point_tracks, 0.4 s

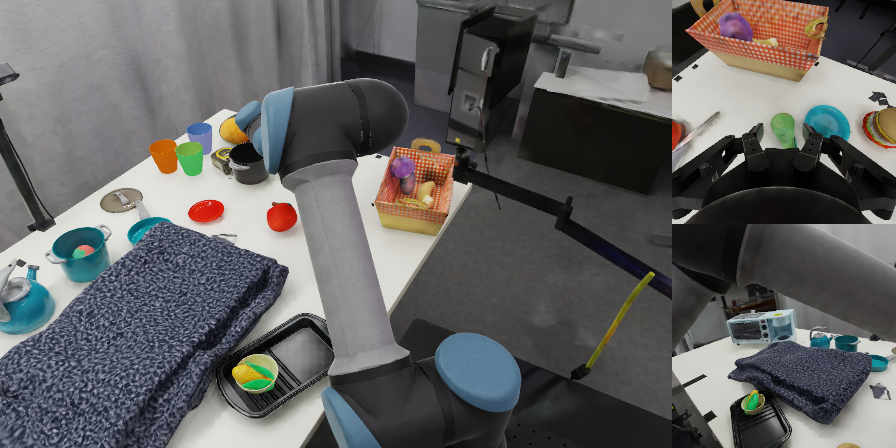R -29 -72 1376, 59 62 51, 0 63 -78, 62. Camera 892, 0 -77 -64
0: (295.1, 164.4, 1.315)
1: (324.8, 186.9, 1.408)
2: (324.4, 205.5, 1.344)

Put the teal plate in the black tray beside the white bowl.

0: (293.1, 153.7, 1.296)
1: (323.2, 177.1, 1.389)
2: (322.6, 195.8, 1.326)
